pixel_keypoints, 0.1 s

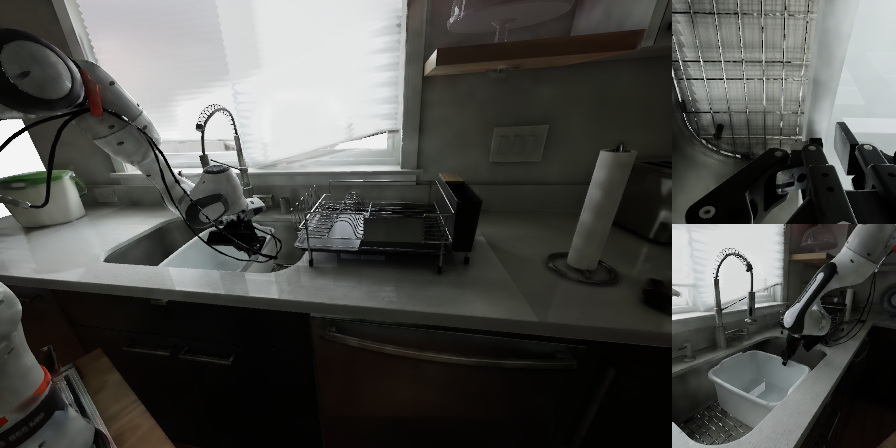R -287 111 955, 10 76 65, -98 -3 18, 18. Camera 417, -5 -92 -40

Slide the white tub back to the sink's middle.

R413509502426547506421546503
